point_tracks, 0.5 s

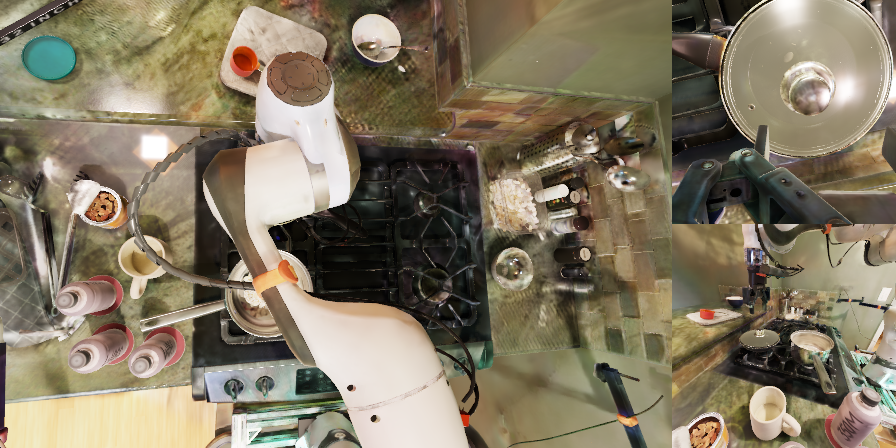R -118 -114 711, -23 14 96, -96 -21 -19, 80. Camera 929, 23 -13 -96
0: (281.1, 145.1, 0.596)
1: (301.2, 172.2, 0.721)
2: (250.9, 160.0, 0.702)

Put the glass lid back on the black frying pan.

done
